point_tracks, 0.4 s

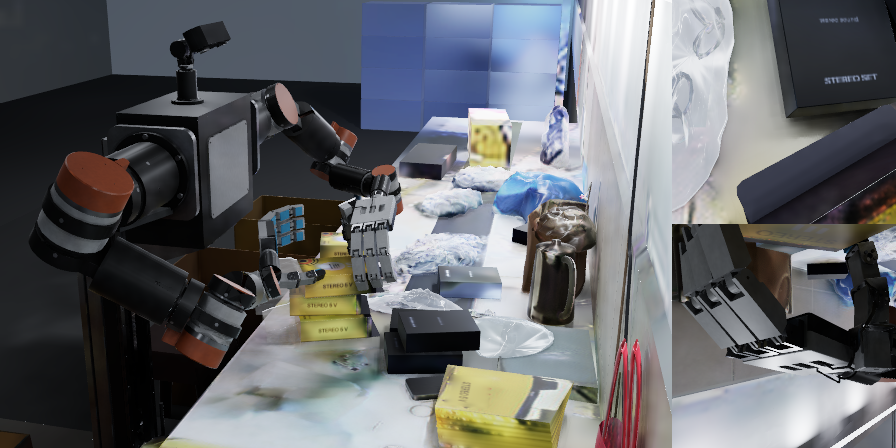R -53 75 2060, 98 -3 21, 16 78 -60, 141, tips -101 -33 150, -164 -200 127, -133 -217 126, -105 -236 123. L 78 104 2165, 22 88 42, 33 34 -88, 113, tips -103 41 146, -146 188 136, -109 192 140, -70 191 140. Camera 908, 0 -95 -30
0: (265.2, 256.9, 2.034)
1: (309.6, 228.9, 2.108)
2: (319.1, 282.0, 2.011)
3: (-0.101, -0.033, 0.150)
4: (-0.164, -0.200, 0.127)
5: (-0.133, -0.217, 0.126)
6: (-0.105, -0.236, 0.123)
10: (356.8, 223.3, 2.115)
11: (376.1, 275.0, 2.107)
12: (357.4, 254.9, 2.224)
13: (-0.103, 0.041, 0.146)
14: (-0.146, 0.188, 0.136)
15: (-0.109, 0.192, 0.140)
16: (-0.070, 0.191, 0.140)

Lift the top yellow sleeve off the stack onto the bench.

0: (265.2, 266.7, 2.040)
1: (309.5, 238.3, 2.115)
2: (319.0, 292.0, 2.017)
3: (-0.102, -0.034, 0.150)
4: (-0.164, -0.201, 0.127)
5: (-0.133, -0.216, 0.126)
10: (356.2, 223.4, 2.116)
11: (375.5, 274.8, 2.110)
12: (356.7, 255.1, 2.224)
13: (-0.102, 0.041, 0.146)
14: (-0.146, 0.188, 0.137)
